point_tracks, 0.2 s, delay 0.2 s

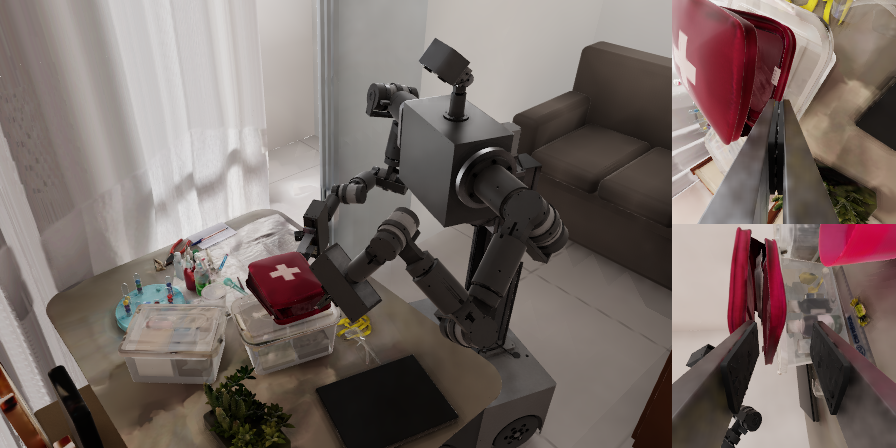R -95 88 1630, -33 62 -72, 4 77 64, 34. L -29 182 1337, -41 46 79, 61 78 -14, 0. Camera 1120, 0 -83 -56
0: (317.1, 228.9, 1.716)
1: (301.5, 248.4, 1.612)
2: (302.9, 262.4, 1.647)
10: (345.3, 282.9, 1.242)
11: (326.1, 306.3, 1.335)
12: (320.8, 299.4, 1.338)

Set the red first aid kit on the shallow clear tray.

0: (311.9, 232.2, 1.715)
1: (297.4, 252.2, 1.611)
2: (298.8, 266.1, 1.645)
10: (345.5, 283.7, 1.240)
11: (326.2, 307.2, 1.333)
12: (320.9, 300.3, 1.336)
